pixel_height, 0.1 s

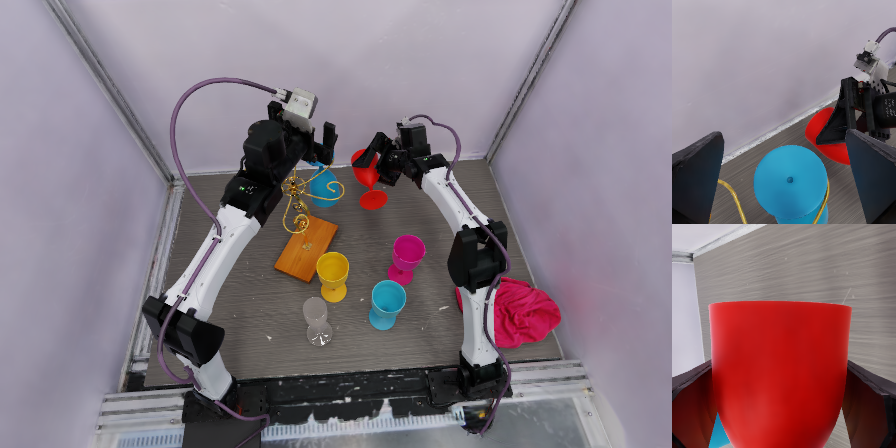R 78 777 671, -58 55 60, 69 73 -1, 78. L -52 538 582, 44 4 90, 90 8 -44, 88. Camera 979, -1 85 53, 100 1 0

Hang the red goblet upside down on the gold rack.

R369155278489507536482 L339145430522525529501
